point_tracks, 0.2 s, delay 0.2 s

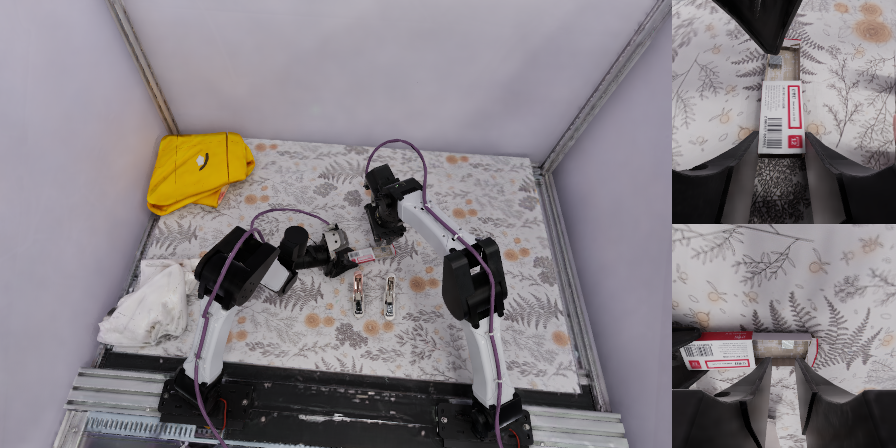R 125 43 1072, -8 28 96, 97 -21 14, 22. L 44 89 1080, 94 -10 33, 26 83 -49, 37. Camera 987, 2 -52 -86
0: (392.5, 227.7, 0.957)
1: (375.3, 241.8, 1.069)
2: (390.4, 238.4, 1.075)
10: (309.4, 263.1, 1.040)
11: (355.3, 266.6, 1.066)
12: (349.4, 248.0, 1.093)

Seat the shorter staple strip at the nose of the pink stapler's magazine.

0: (391.3, 230.8, 0.970)
1: (374.4, 244.5, 1.082)
2: (389.3, 241.1, 1.088)
10: (309.4, 263.0, 1.040)
11: (355.2, 266.2, 1.066)
12: (349.5, 248.4, 1.093)
